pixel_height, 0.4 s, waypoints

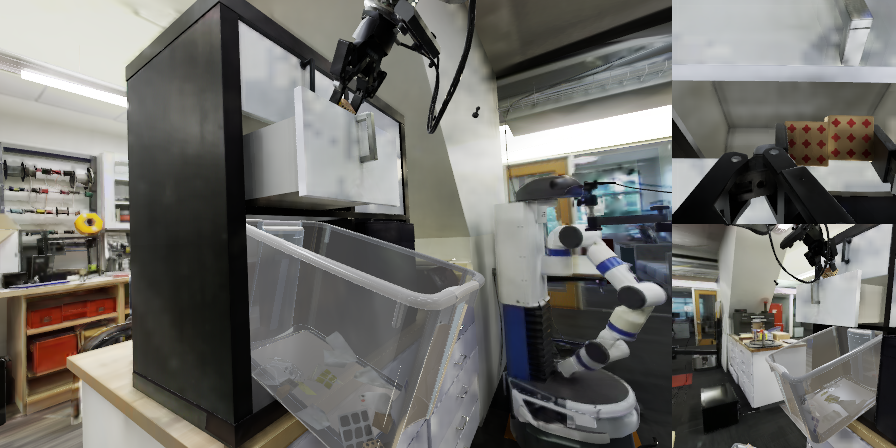R 29 -259 590, -47 81 35, -60 0 -80, 57. Camera 337, 0 -4 100, 100 5 0

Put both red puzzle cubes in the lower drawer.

R320150519491499488460
